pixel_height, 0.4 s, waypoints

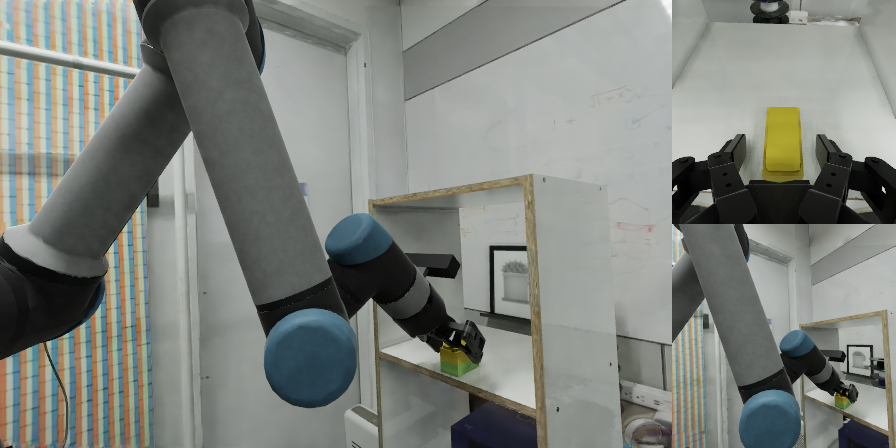R 188 201 551, 58 67 46, 62 0 -78, 62. Camera 235, 0 -3 100, 100 4 0

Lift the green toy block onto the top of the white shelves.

R459353027500500499496
